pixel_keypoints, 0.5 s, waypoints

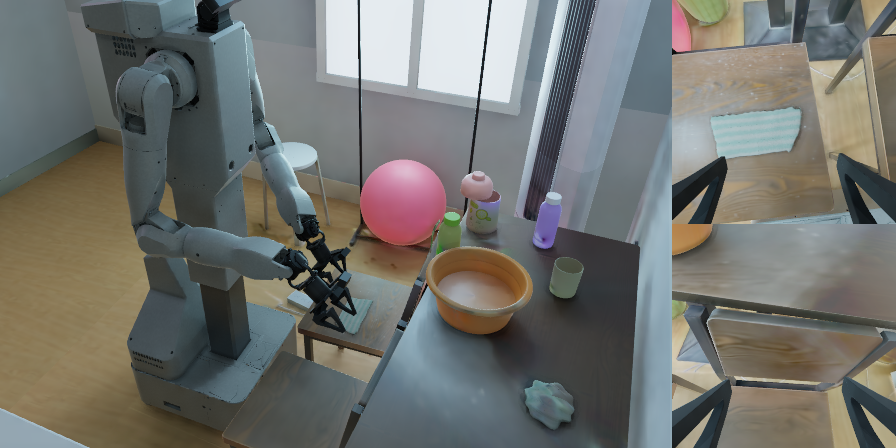R 30 262 1615, 71 71 3, -36 40 -84, 89. L 8 195 2072, 51 83 24, -47 50 -73, 89. Base. Camera 1530, 0 -83 -56

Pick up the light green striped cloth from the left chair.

R480629527 L486567522496620524508596520
